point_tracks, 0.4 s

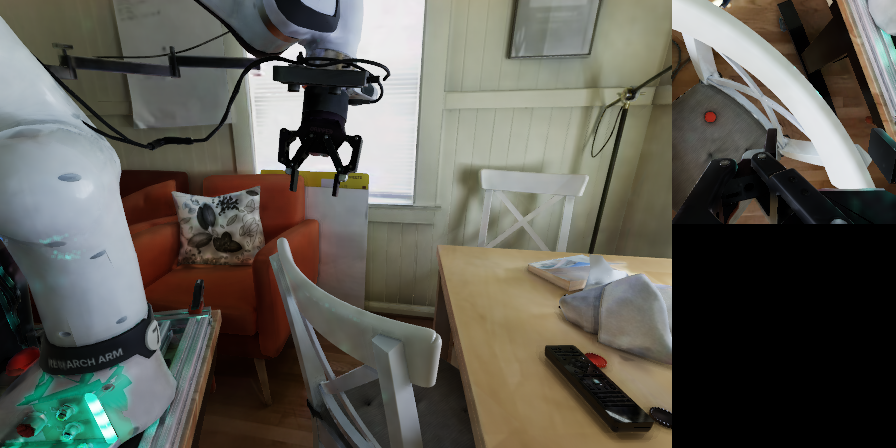R -37 -56 568, -13 99 3, -97 -14 17, 70. Camera 419, -1 -95 -31
0: (323.5, 120.6, 0.564)
1: (340.0, 194.5, 0.560)
2: (288.8, 188.0, 0.576)

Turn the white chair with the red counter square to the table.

0: (313.3, 148.8, 0.575)
1: (332.4, 219.8, 0.597)
2: (281.6, 215.9, 0.579)
